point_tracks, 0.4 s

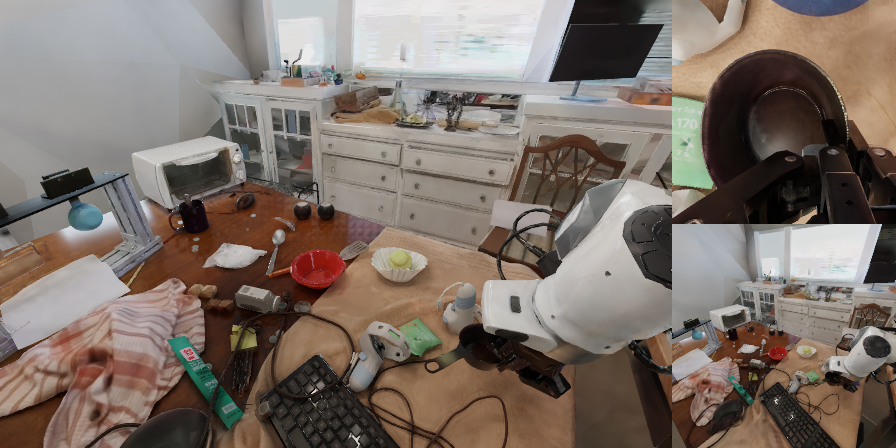R 276 229 482, 6 62 78, 47 67 -57, 7. Camera 555, -1 -85 -52
0: (537.9, 339.9, 0.389)
1: (496.6, 355.0, 0.490)
2: (509.7, 370.4, 0.475)

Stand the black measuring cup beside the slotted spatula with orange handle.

0: (546.1, 333.3, 0.384)
1: (504.8, 350.1, 0.485)
2: (515.0, 361.6, 0.473)
